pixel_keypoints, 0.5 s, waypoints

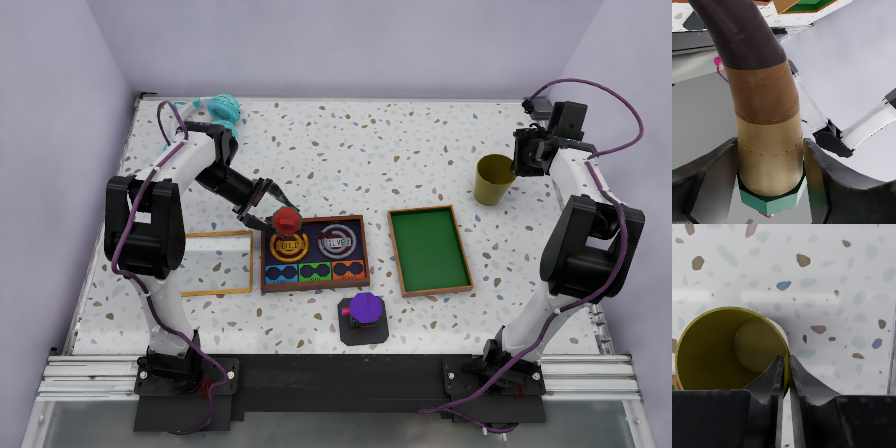R 413 -132 1049, -3 -20 98, 100 -3 3, 6. L -98 -6 902, 78 52 34, 54 -84 5, 49. Camera 964, 1 -48 -88

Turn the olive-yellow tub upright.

R704418500672408497680408499 L399445501454487499447504502
